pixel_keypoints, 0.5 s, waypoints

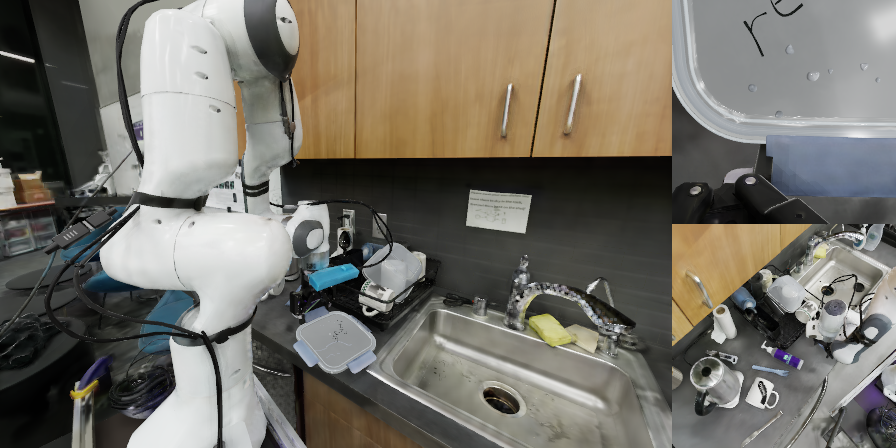R -63 275 777, 0 98 21, -77 13 -63, 79. Camera 638, -1 -97 -24

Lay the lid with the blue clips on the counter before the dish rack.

R479600519488649507473662539
